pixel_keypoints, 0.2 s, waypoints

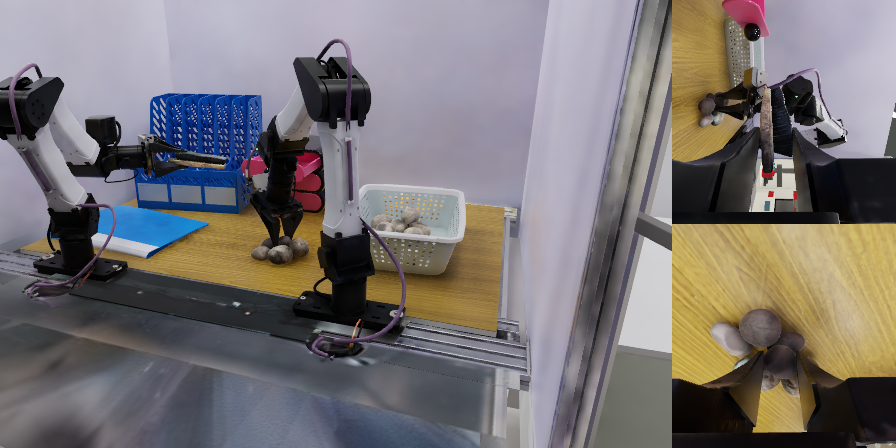R -130 32 1165, -21 80 56, 77 -22 60, 32. L -371 -159 1202, 95 -9 29, 2 -94 -35, 32. Camera 493, 0 -93 -36

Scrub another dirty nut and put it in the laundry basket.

R456449492439513501446510485 L295406500348396505348407495
